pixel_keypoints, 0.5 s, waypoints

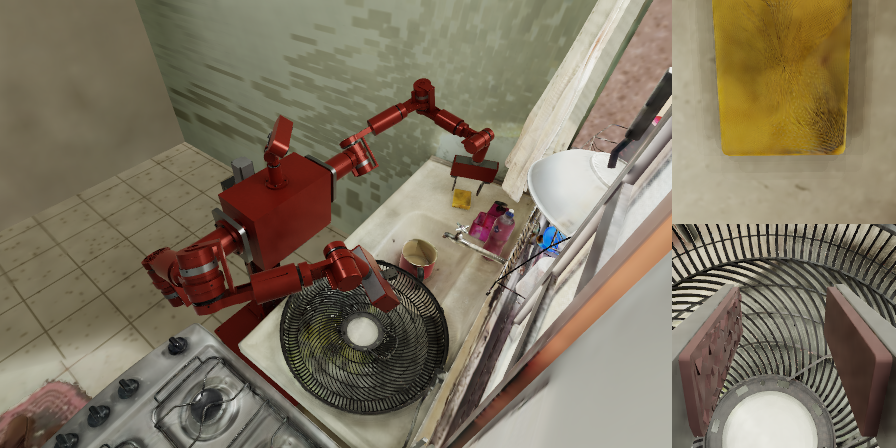R 161 192 948, 54 44 72, 35 66 -67, 32. L 547 -143 1449, 7 55 83, 95 23 -23, 93. Base. Head 42 34. Camera 997, 0 -71 -71

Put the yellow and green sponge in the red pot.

R538582500555595497561613503 L632439525639471523610461524 B500500500 E499500
